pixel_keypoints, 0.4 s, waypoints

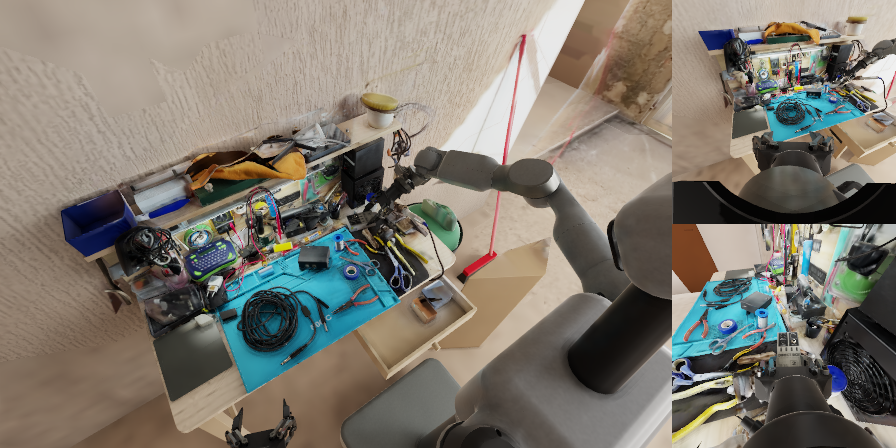R 113 -21 1265, -65 62 44, -31 -74 60, 53. L -156 390 722, -15 -23 96, 98 -15 12, 89. Camera 1005, 0 -63 -77

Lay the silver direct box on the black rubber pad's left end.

R553463506532503509528486502
